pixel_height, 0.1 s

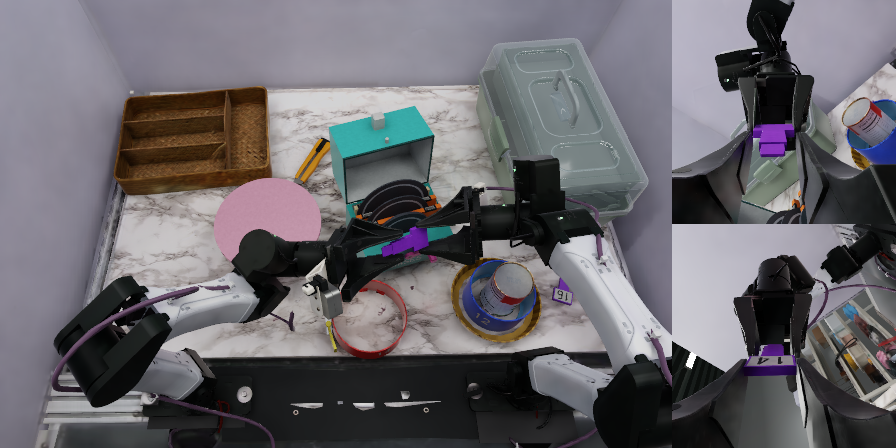R 137 681 356, -96 27 9, 17 79 -59, 38. L 81 668 324, 95 -27 -14, 13 79 -60, 34. Camera 956, -1 88 48, 100 1 0

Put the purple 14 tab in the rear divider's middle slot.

R426234275500500500462 L392249288500500500466
